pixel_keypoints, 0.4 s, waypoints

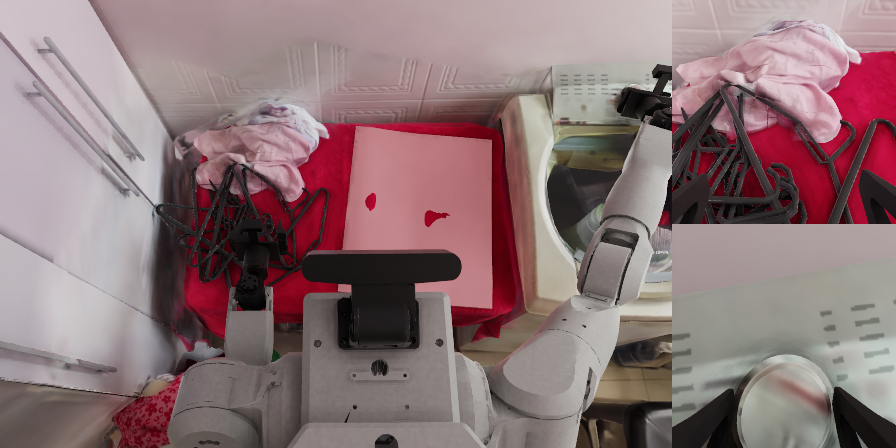R 787 -340 1368, 16 -57 81, 98 18 -6, 60. L -184 1 1292, 1 -73 69, 100 -1 -2, 89. Camera 1339, -2 -35 -94

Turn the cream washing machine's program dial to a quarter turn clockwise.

R811333500785302500812312500 L421557500
